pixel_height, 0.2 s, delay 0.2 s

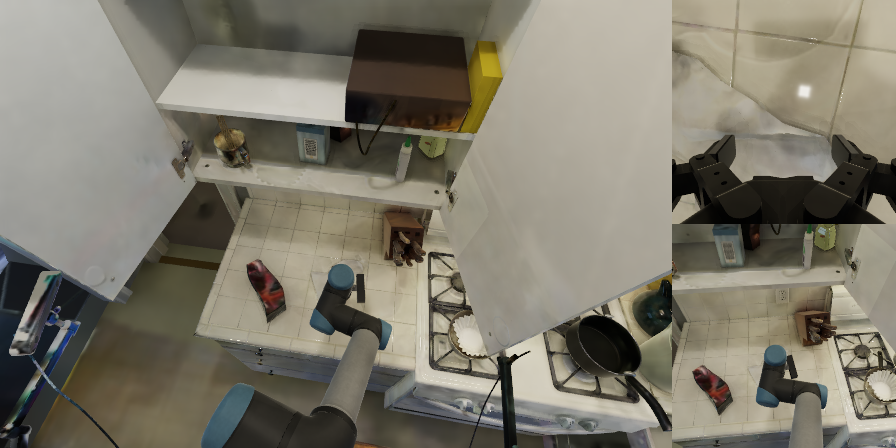R 15 1145 410, 0 99 13, 0 13 -99, 85. Camera 1186, 0 84 54, 100 0 0

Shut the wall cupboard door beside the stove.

R340296062500500499501
